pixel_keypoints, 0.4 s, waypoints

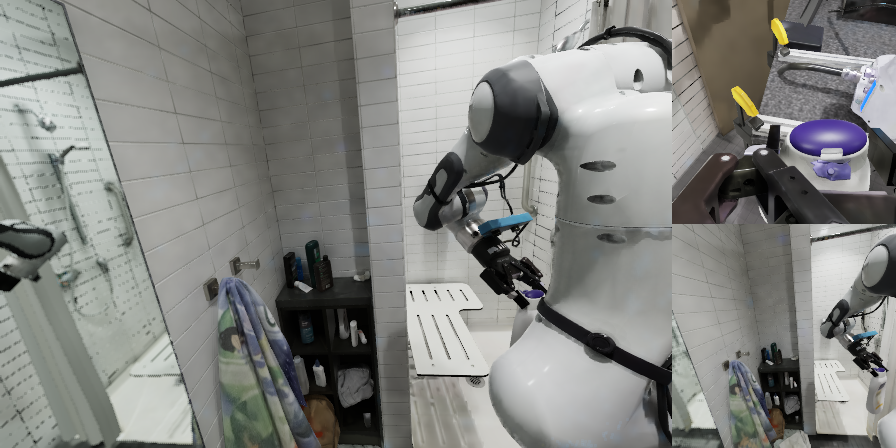R 440 169 594, 35 69 -63, -93 17 -32, 62. Camera 757, -11 -96 -26

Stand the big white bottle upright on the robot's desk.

R662550481709611468695619492
